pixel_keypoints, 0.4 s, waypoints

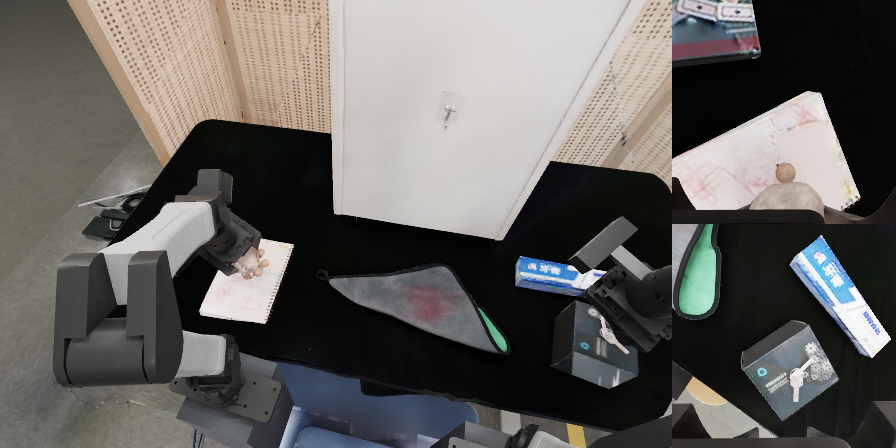R 450 162 549, 10 38 92, 80 -59 15, 41. L -195 77 790, -10 28 95, 58 -76 28, 54. Camera 725, -1 -62 -78

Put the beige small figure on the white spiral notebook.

R857645500781681499810640501 L403542507417544501406565515
